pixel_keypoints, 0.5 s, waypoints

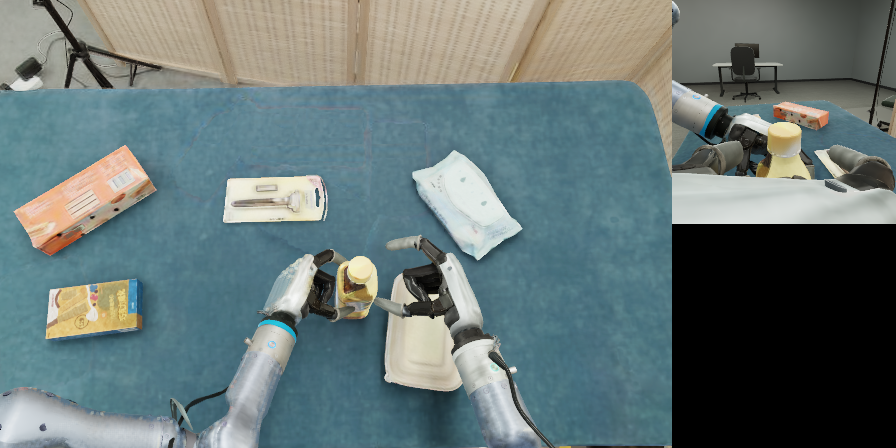R 71 70 689, -97 -21 10, 23 -90 36, 71, tips -20 88 122, -39 152 132, -35 78 85, -49 75 73, -66 69 67. L 19 105 788, 85 19 49, -1 -93 38, 56, tips -2 93 118, 18 141 139, 23 79 99, 39 77 85, 54 69 73. Camera 867, 0 -38 -93

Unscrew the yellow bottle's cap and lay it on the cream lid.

R627602505537618506549531504 L445581500511584489512609512t500500500
